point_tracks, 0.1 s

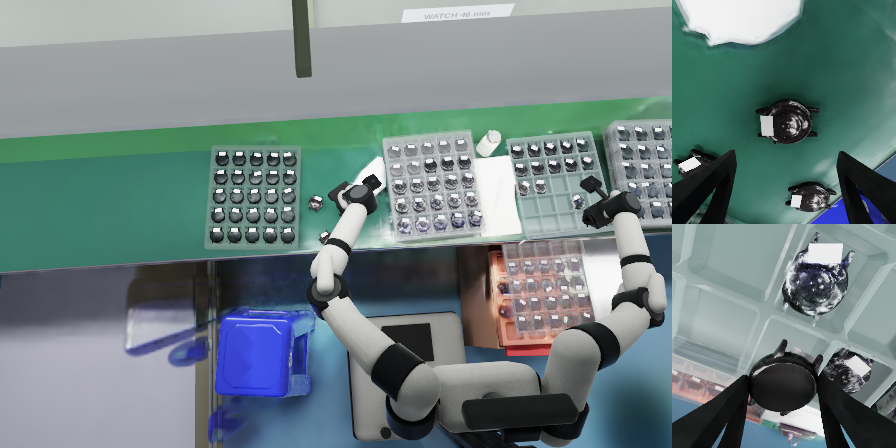R 784 -20 1378, -1 24 97, 87 -48 13, 45. L 35 -47 1376, 0 24 97, 60 78 -19, 68. Camera 1391, 0 -23 -97
0: (615.9, 206.5, 1.262)
1: (583.4, 222.5, 1.374)
2: (600.2, 212.4, 1.382)
10: (348.1, 197.1, 1.260)
11: (356.0, 219.8, 1.368)
12: (338.7, 197.8, 1.385)

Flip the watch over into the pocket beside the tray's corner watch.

0: (615.8, 206.3, 1.262)
1: (584.9, 221.2, 1.376)
2: (598.9, 212.8, 1.382)
10: (348.1, 197.0, 1.260)
11: (355.9, 219.8, 1.368)
12: (338.7, 197.7, 1.385)
